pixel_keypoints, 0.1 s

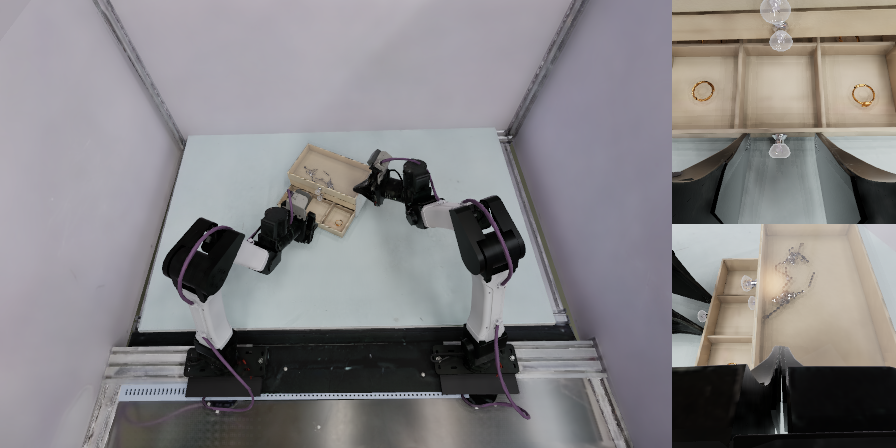R 60 -103 1049, -87 -28 41, 45 -79 42, 0. L -85 -10 1100, 45 -50 74, 88 39 -27, 52. Camera 972, -3 -51 -86

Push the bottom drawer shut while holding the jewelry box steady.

R560465505520454506523446506 L453519511486497511462482513
